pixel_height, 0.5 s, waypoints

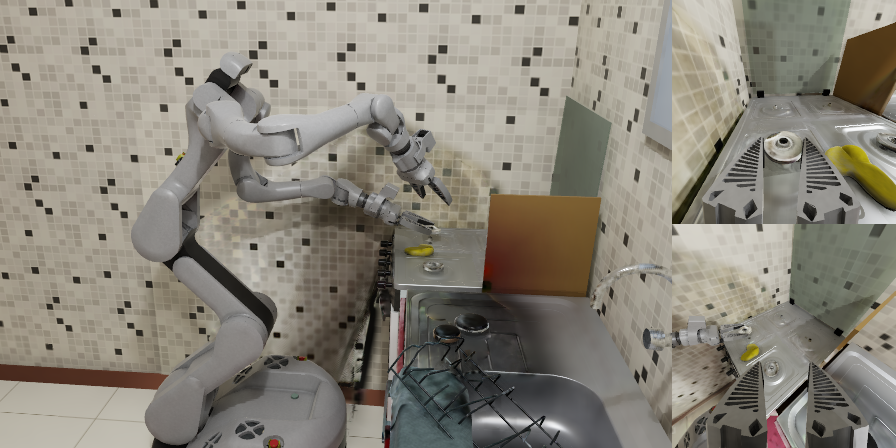R 286 550 1732, 48 73 48, 71 0 -71, 82. L 329 779 2098, 91 33 -25, -26 0 -97, 67. Base. Camera 825, 0 34 94, 100 0 0

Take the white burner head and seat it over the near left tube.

R435197275500500500501 L428229042500500500494 B500500500
